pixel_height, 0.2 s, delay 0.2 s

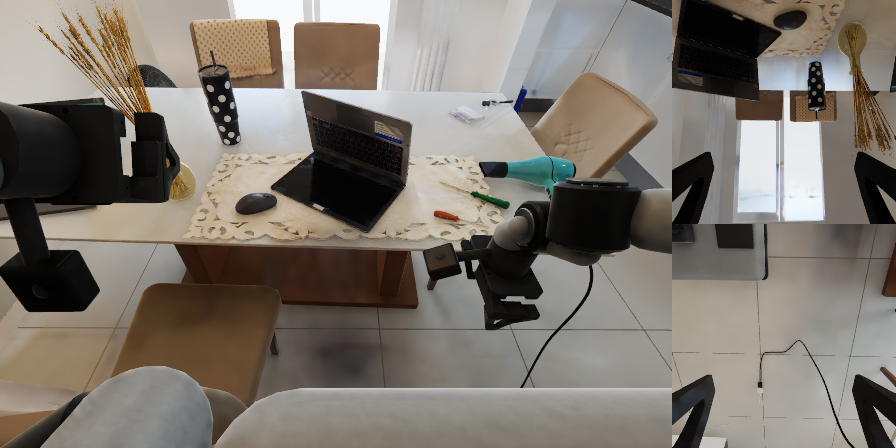R 230 453 278, -2 100 -2, -1 2 100, 89. L -200 185 258, -1 63 77, -100 0 -1, 89. Base. Camera 652, 0 72 70, 100 0 0

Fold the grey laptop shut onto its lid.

B520495498
